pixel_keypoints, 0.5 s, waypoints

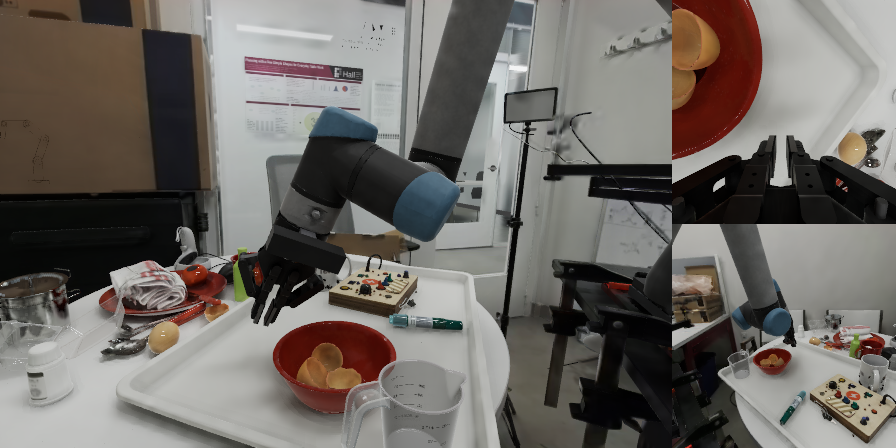R -105 129 482, -41 86 28, -89 -33 -31, 11. Camera 307, 1 -98 -18

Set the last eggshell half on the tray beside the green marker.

R372526645385615658371625644
